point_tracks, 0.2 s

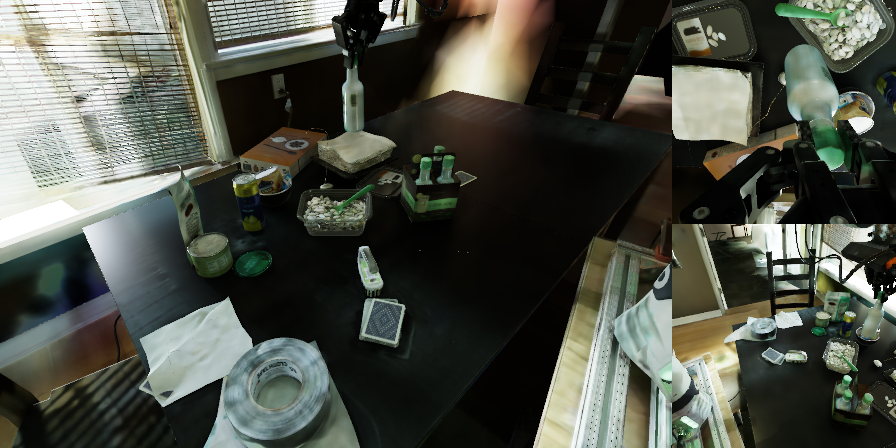R 38 -345 717, -12 68 72, -71 45 -55, 25. Camera 531, -4 -81 -59
0: (364.2, -6.0, 0.631)
1: (361.0, 58.6, 0.729)
2: (346.4, 62.6, 0.705)

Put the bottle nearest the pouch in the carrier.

0: (407.1, -8.2, 0.626)
1: (398.5, 57.6, 0.720)
2: (390.4, 58.8, 0.714)
